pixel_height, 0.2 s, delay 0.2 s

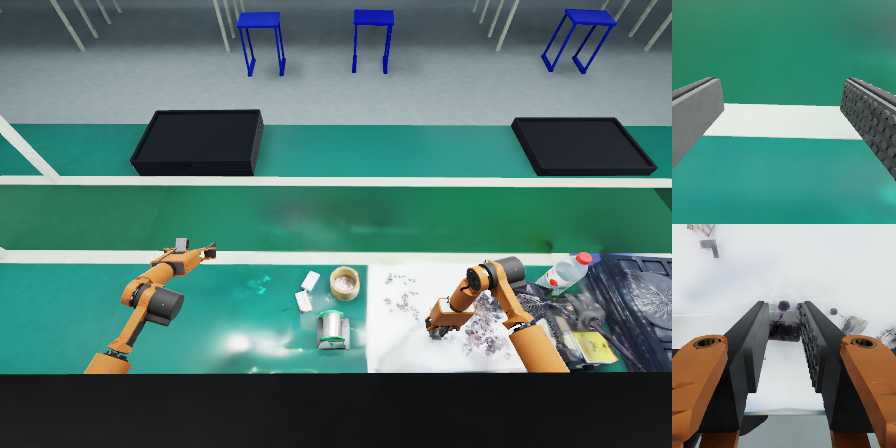R 284 905 285, 0 100 -1, 100 0 1, 21. L -397 798 502, -1 66 75, 100 -1 1, 72. Base. Camera 925, 0 81 59, 100 0 0

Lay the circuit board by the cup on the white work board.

R437332019500500500514 L201246126 B500500500
